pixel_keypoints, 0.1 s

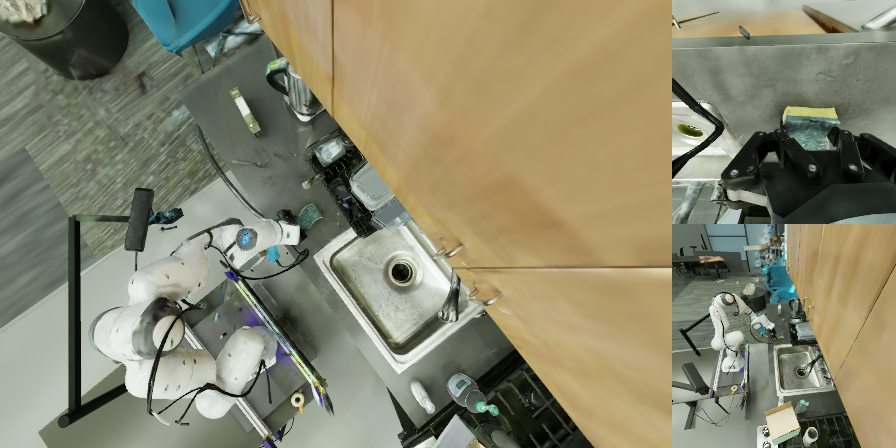R -135 0 1243, 36 -13 92, -56 -82 11, 61. Camera 1367, 1 -14 -99

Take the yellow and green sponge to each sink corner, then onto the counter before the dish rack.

R451506499470507501464493498
